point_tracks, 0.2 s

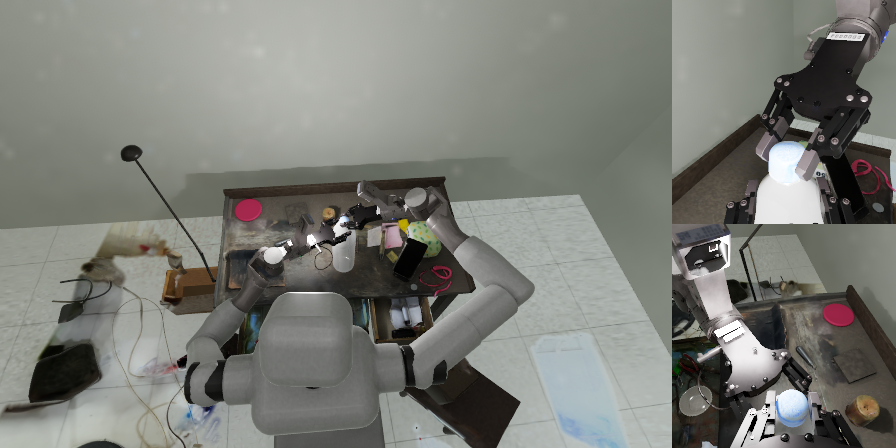R 28 -13 1103, -84 19 50, 13 -84 53, 30. L 24 11 1139, 86 -39 34, 51 73 -46, 54. Camera 1270, -1 -53 -85
0: (377.4, 212.5, 1.042)
1: (343.7, 226.3, 1.090)
2: (345.4, 213.7, 1.116)
10: (312.0, 241.3, 1.098)
11: (348.8, 235.2, 1.122)
12: (337.5, 219.3, 1.156)

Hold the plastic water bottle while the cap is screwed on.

0: (377.1, 217.5, 1.033)
1: (343.6, 225.0, 1.093)
2: (346.4, 216.6, 1.111)
10: (312.0, 241.3, 1.098)
11: (345.7, 230.9, 1.131)
12: (340.5, 223.5, 1.147)
